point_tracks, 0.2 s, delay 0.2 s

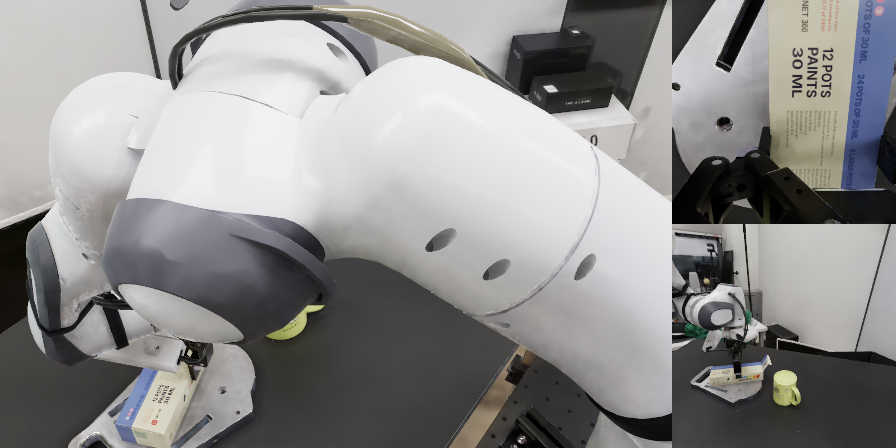R -246 216 951, -1 74 67, -98 -14 15, 72. Camera 851, 0 -74 -67
0: (156.8, 317.5, 0.870)
1: (200.7, 374.4, 0.944)
2: (142.5, 363.4, 0.958)

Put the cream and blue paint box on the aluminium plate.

0: (156.3, 317.7, 0.869)
1: (206.0, 375.5, 0.942)
2: (137.4, 363.5, 0.958)
